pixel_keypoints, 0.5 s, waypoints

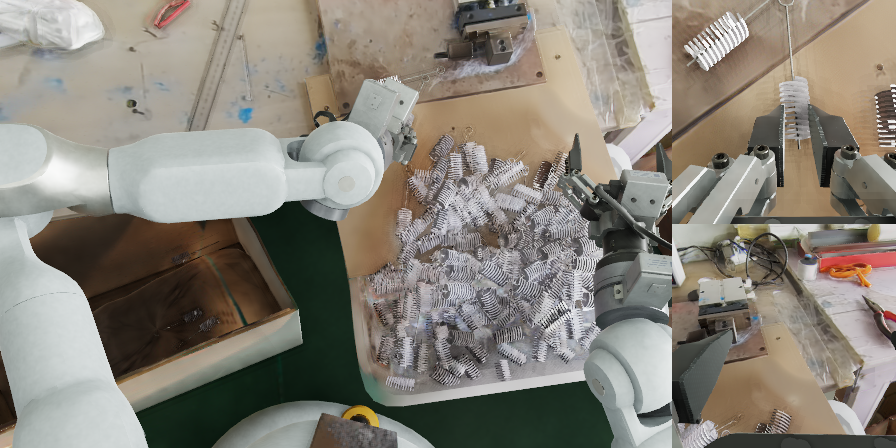R 344 -104 975, 11 -85 51, 99 11 -3, 98. L 96 -141 1152, 32 -26 91, 88 44 -19, 17. Camera 1090, 0 -25 -97

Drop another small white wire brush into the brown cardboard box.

L506383445541366451529356448
